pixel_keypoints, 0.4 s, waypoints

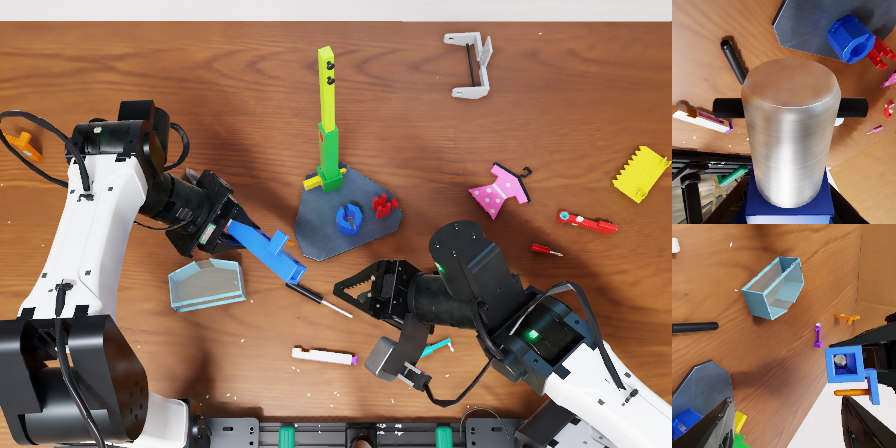R 24 90 712, -80 3 60, -56 -38 -74, 48. L -123 12 772, 61 33 72, 55 -83 -9, 26. Camera 909, 0 -33 -94

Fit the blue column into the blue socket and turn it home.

R599609496525610494498591496 L363482549437528526429545522
